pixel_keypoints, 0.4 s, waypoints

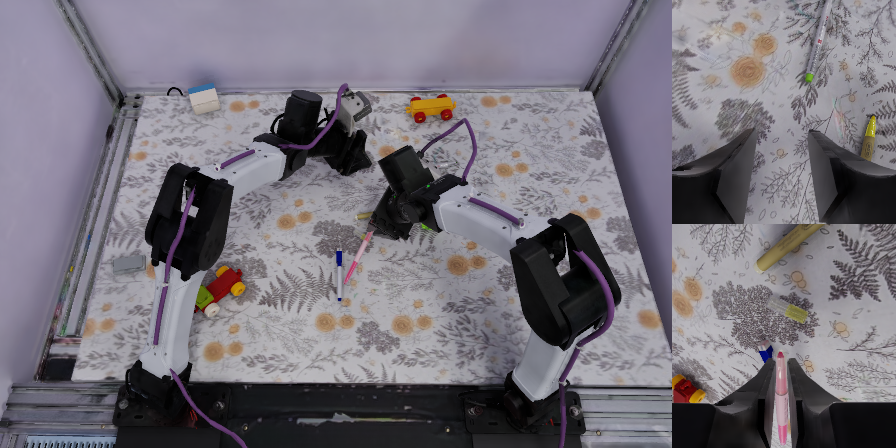R 76 5 1033, -25 5 97, 83 53 18, 10. L 53 -147 1108, 81 -12 58, 48 70 -53, 38. Camera 978, -3 -50 -87

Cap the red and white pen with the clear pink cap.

R564497509542512510552517506 L501377545552393539540363540
